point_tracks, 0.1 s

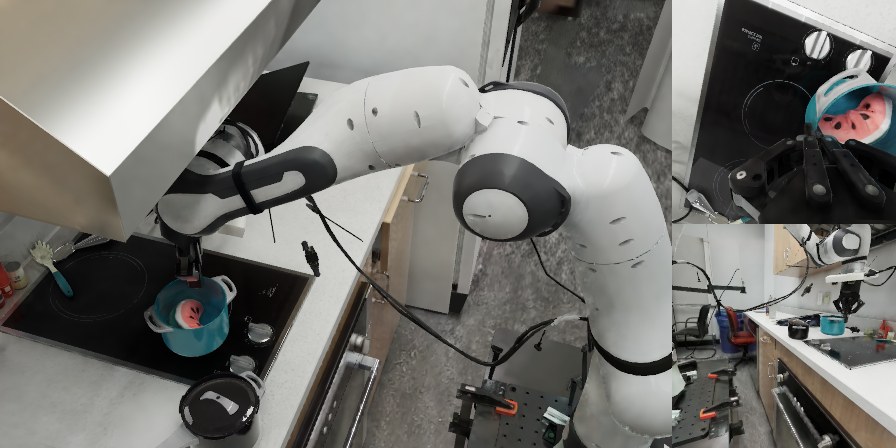R -232 93 1197, 1 75 66, 3 66 -75, 3. Camera 1176, 0 -75 -66
0: (184.9, 225.9, 1.118)
1: (196.2, 275.1, 1.206)
2: (194.6, 285.3, 1.189)

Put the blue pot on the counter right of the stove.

0: (186.3, 225.3, 1.121)
1: (197.4, 275.1, 1.208)
2: (196.0, 283.8, 1.193)
